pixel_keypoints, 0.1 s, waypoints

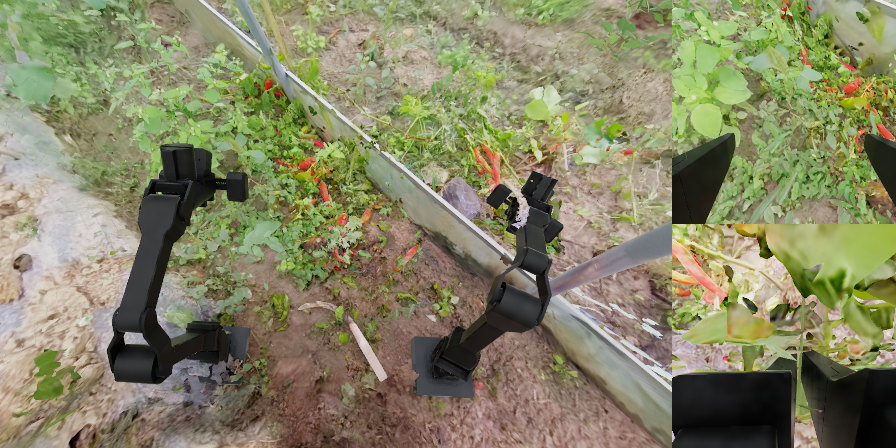R 520 -34 995, 47 -8 88, 72 62 -33, 1. L -282 -110 848, 6 -37 93, 100 6 -4, 86. Camera 996, 0 -47 -88

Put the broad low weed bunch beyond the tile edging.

R685486499685480498688484500 L360452500404433500360429500
